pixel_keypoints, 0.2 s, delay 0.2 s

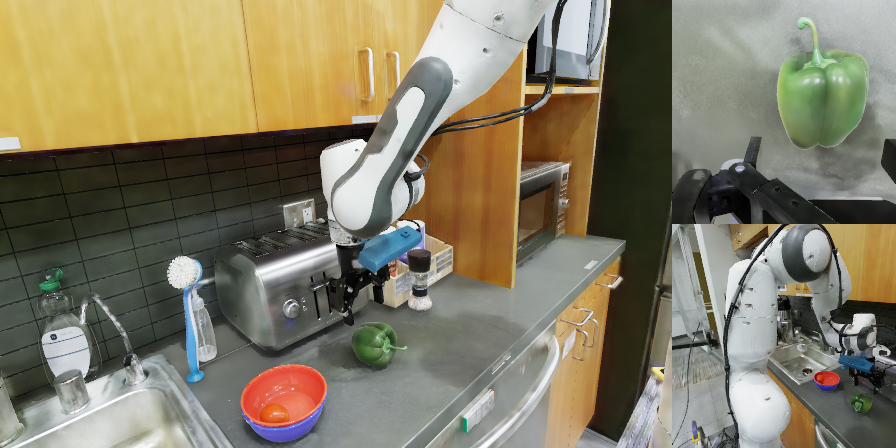R 59 182 745, 15 93 34, -72 34 -61, 86. Camera 470, -8 -96 -26

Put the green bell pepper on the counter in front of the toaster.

R520514461545581465508619454
